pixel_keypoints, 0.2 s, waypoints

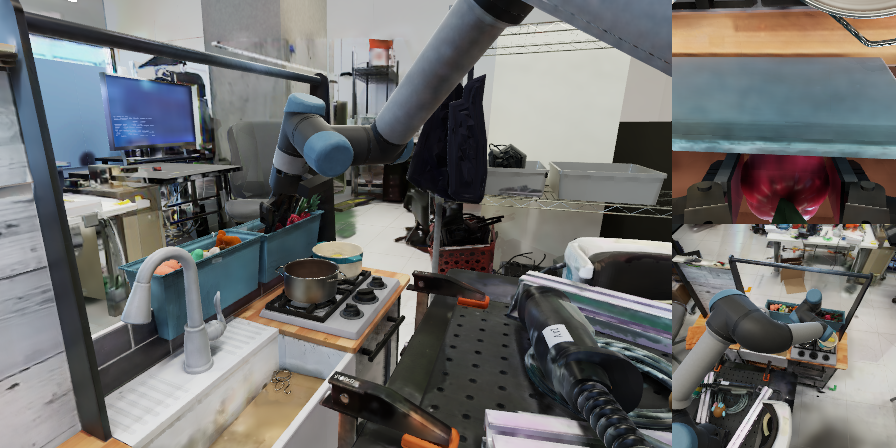R -138 9 891, -28 83 49, -47 32 -82, 38. Camera 502, 0 -97 -25

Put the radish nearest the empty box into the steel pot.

R452436499443503483438507518
